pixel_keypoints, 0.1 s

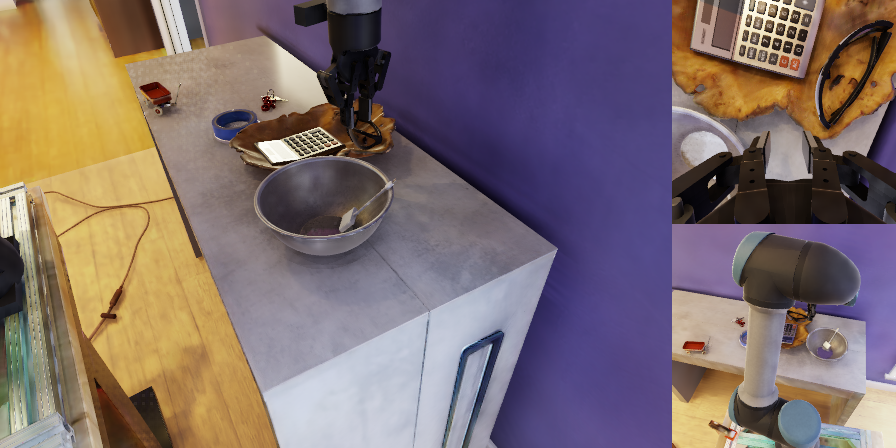R 33 -178 700, 5 77 64, 73 -46 50, 30. Camera 440, -6 -77 -64

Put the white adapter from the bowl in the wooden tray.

R528255358524395366534372382
